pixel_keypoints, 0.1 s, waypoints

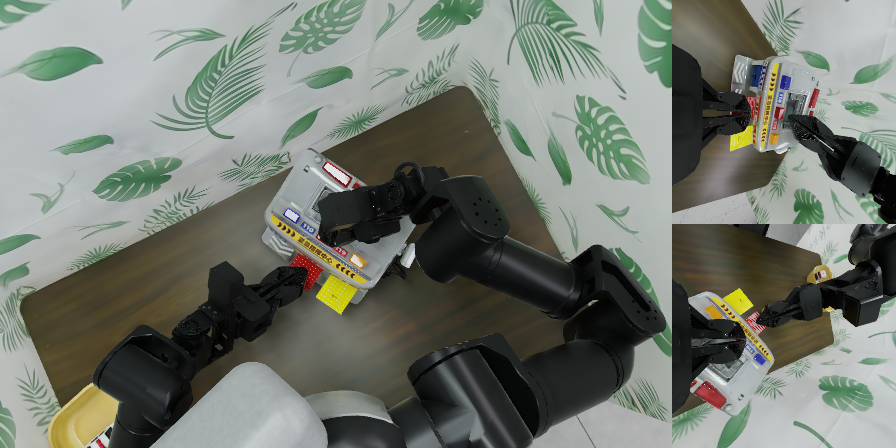R -20 18 1104, -55 26 79, -26 -96 13, 0. L -60 88 1153, 65 -41 64, 74 54 -41, 0. Camera 1283, 0 -13 -99

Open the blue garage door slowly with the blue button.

R530488500490524500487507500 L417623500470578500462569500
